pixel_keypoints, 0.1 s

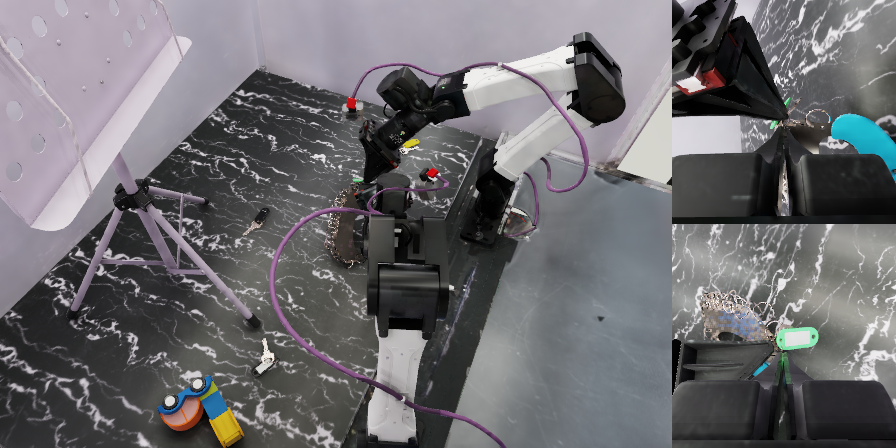R 65 -104 1023, -71 54 45, 8 -58 81, 2. L 63 -79 1014, -1 -55 84, 43 76 50, 2. Camera 844, 0 -62 -79

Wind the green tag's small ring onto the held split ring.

R571373496534435507534429501 L534489500531448498528440501
